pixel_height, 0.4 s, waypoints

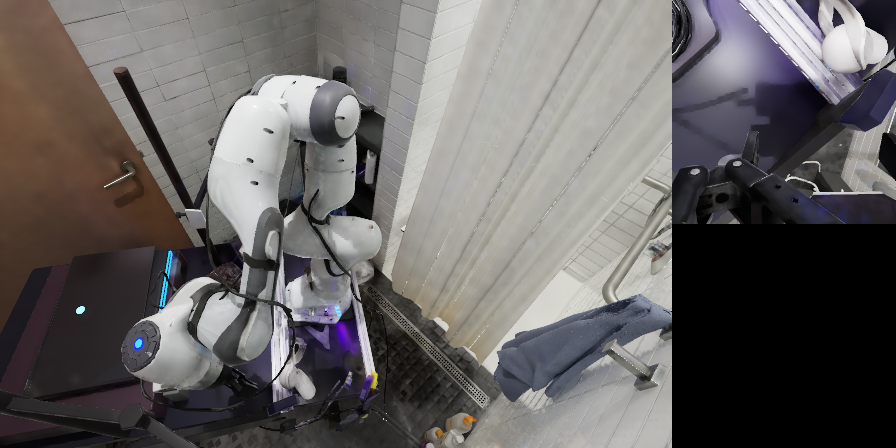R -223 804 192, 19 98 11, 81 -9 -58, 88. Camera 986, 0 78 63, 100 0 0

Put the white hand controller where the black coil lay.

R286365181493465515501
